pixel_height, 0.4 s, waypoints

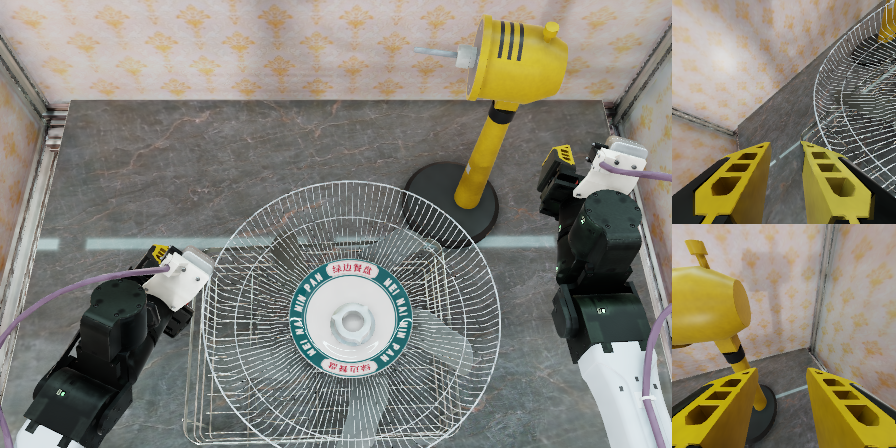R 329 680 433, 25 18 95, 96 7 -26, 46. L -209 781 330, 19 43 88, 77 49 -40, 27. Camera 1029, 1 90 44, 100 -1 0

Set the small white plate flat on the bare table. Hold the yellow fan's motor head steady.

R569093446498479493501 L232306277491540548501
